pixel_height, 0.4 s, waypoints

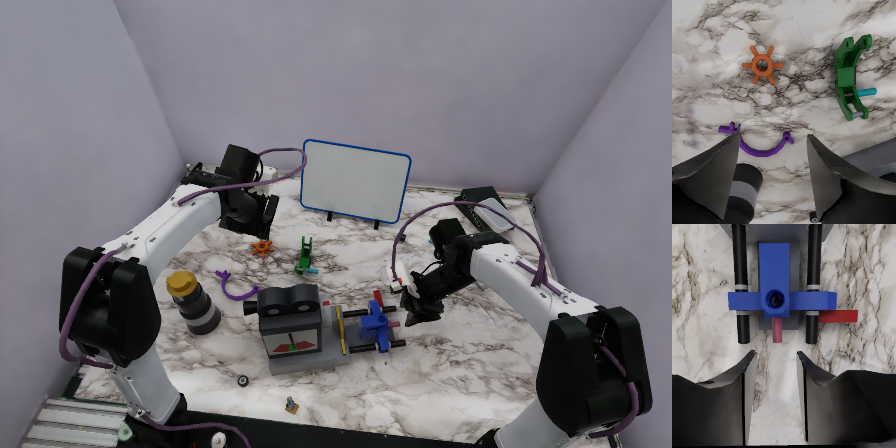R 174 705 329, -64 76 -11, -17 0 99, 36. L -173 656 507, 14 86 48, 96 0 -29, 60. Camera 810, 2 78 63, 100 -3 0

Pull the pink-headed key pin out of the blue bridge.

R397323058498502499501 L255231154500500500501
